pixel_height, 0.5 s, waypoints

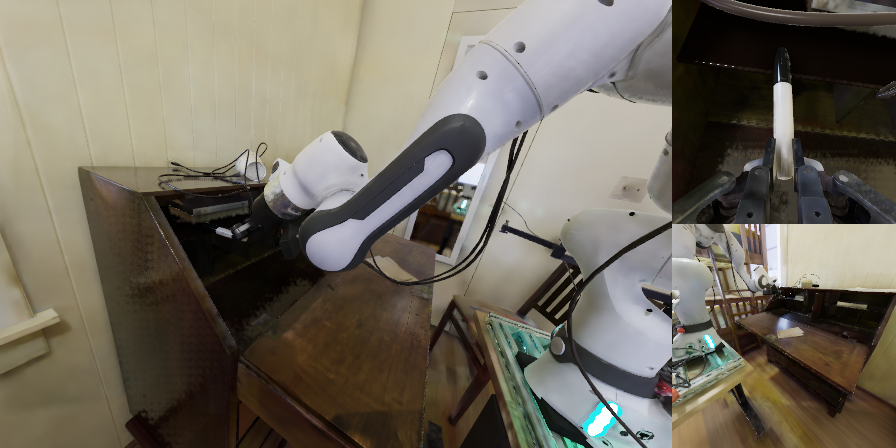R -193 226 468, -63 69 36, 38 -13 92, 16. Camera 385, 5 32 94, 99 -17 0

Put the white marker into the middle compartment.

R303231133532511477484
